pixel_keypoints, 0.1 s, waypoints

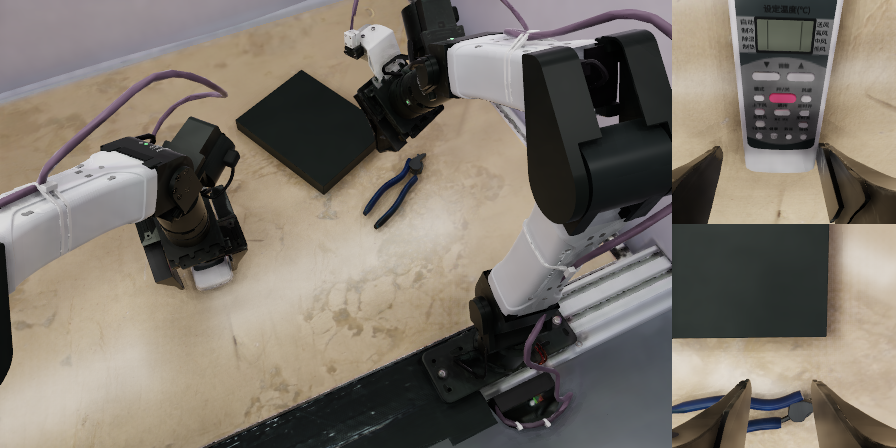R 82 -140 854, -42 8 90, 67 -64 37, 44. L -186 64 790, -10 34 93, 91 -34 22, 74. Camera 731, -1 -52 -86

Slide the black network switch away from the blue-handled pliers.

R598334500541381500565349499 L352488413402513428331553428
